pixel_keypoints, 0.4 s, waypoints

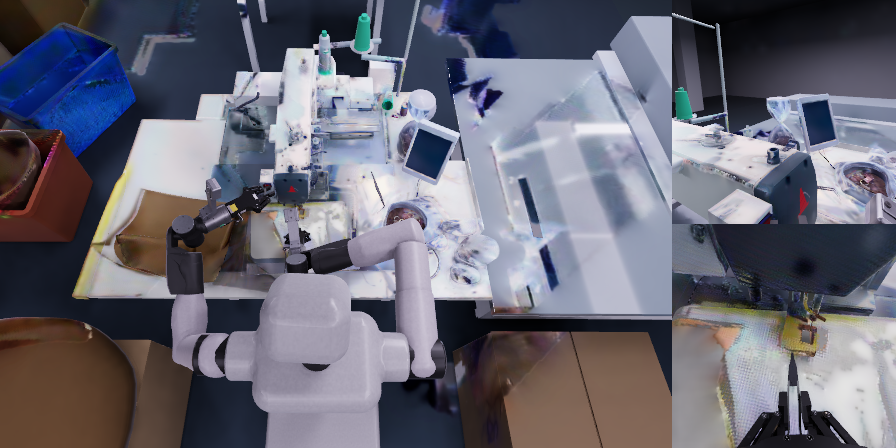R -135 25 1292, -10 -39 92, 99 -10 7, 11. L -207 -100 1144, 82 -46 35, 57 74 -37, 19. Camera 1208, 1 -45 -89

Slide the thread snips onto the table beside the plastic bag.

R462530485458507486464506486 L398478500437461498429443501
